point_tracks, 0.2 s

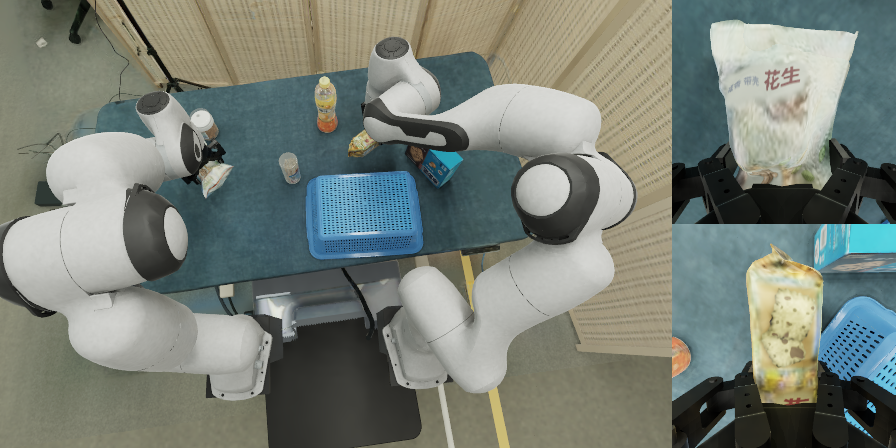R 119 -262 1047, 1 31 95, 60 76 -25, 40. L -372 -153 1051, 2 30 95, 70 -68 20, 75. Camera 1078, -1 -30 -95
0: (381.2, 109.3, 0.933)
1: (370.4, 127.4, 1.055)
2: (383.3, 141.5, 1.040)
10: (192.9, 151.6, 0.936)
11: (221.8, 161.2, 1.060)
12: (196.6, 182.4, 1.041)

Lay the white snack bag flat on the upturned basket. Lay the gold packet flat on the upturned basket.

0: (383.0, 113.5, 0.923)
1: (371.1, 131.7, 1.044)
2: (385.6, 145.1, 1.030)
10: (201.0, 153.9, 0.931)
11: (229.4, 163.9, 1.055)
12: (203.0, 184.1, 1.037)
